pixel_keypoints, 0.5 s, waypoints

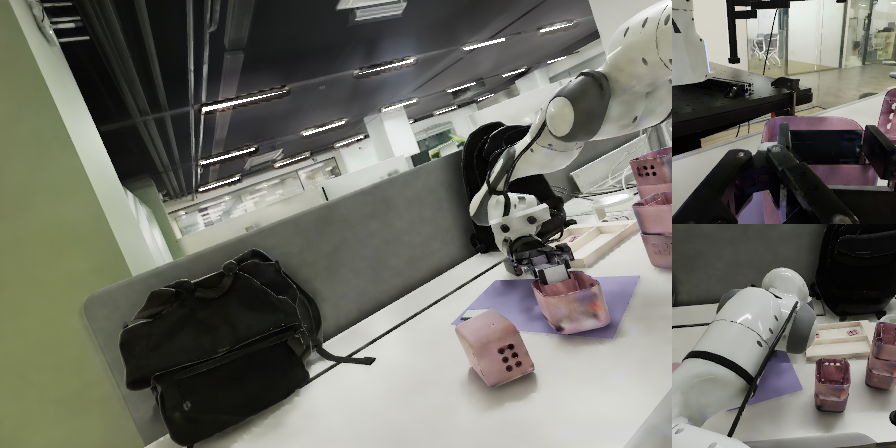R 450 92 696, -23 15 -96, -90 34 27, 53. Camera 399, -36 -93 -7

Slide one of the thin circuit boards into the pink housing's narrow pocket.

R694546500722564508705571492
